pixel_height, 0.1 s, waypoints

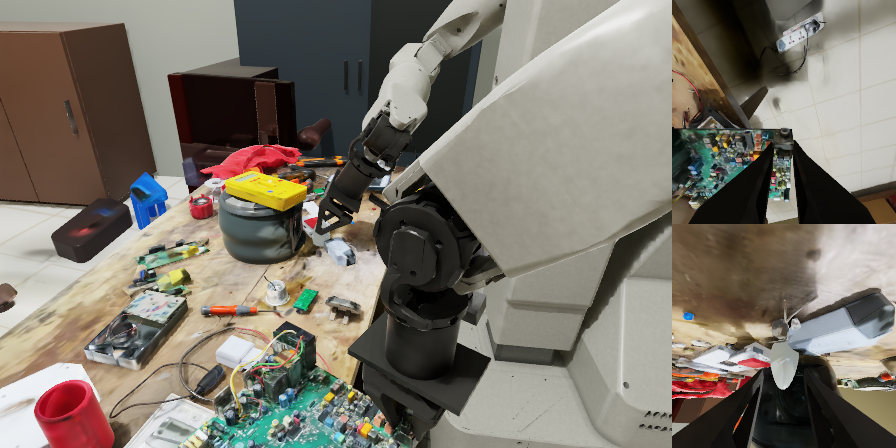R -25 406 725, -52 85 10, -16 2 -99, 47. L 70 363 260, 0 100 -1, 80 -1 -60, 22. Camera 451, 0 49 87, 100 0 0

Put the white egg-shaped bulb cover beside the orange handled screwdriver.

R319227034501500500501 L410423088500500500478
